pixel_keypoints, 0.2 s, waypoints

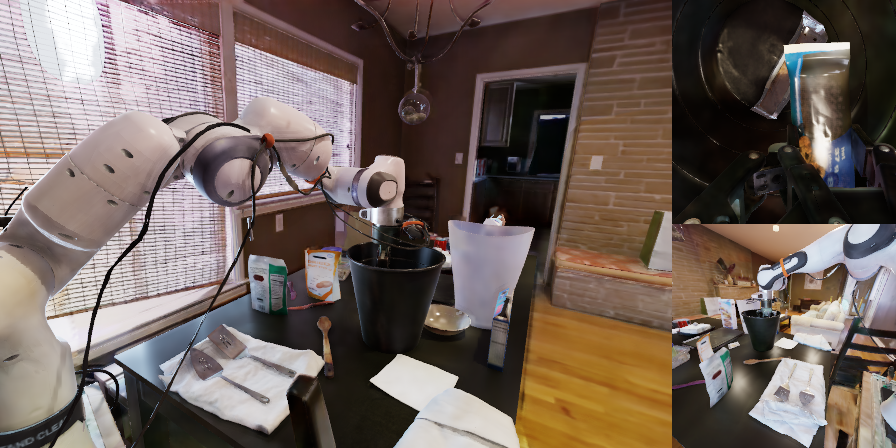R 132 163 930, -2 98 22, -21 21 -95, 42. Camera 556, 1 -98 -21

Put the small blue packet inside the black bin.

R553540522553596506552601548
